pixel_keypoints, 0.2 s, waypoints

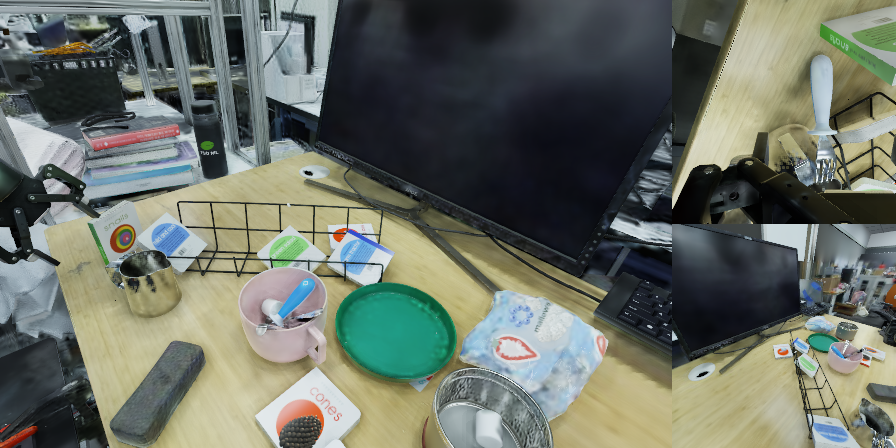R -419 26 559, 41 60 69, 33 -80 50, 88. Camera 447, 3 -83 -55

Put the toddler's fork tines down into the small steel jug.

R166455506233552525260499488
